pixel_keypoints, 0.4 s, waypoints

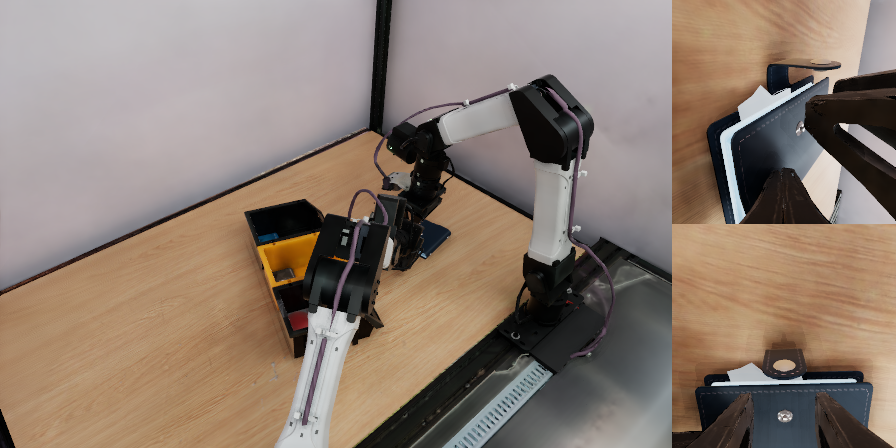R 177 -5 1183, -9 72 69, 64 -49 59, 32. L 178 38 1153, 53 -3 85, 34 -91 -24, 0. Camera 796, 0 -77 -64

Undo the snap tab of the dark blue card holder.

R601448489578506501586496491 L555544505579536506575552506
